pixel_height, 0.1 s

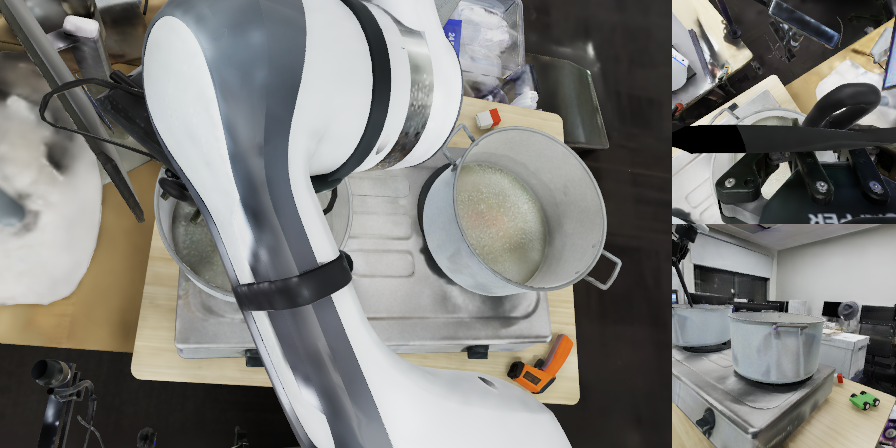R -34 520 158, -31 91 -29, -80 -8 60, 33. Camera 983, 23 94 26, 97 -23 0

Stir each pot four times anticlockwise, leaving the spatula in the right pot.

R185233470491495500467
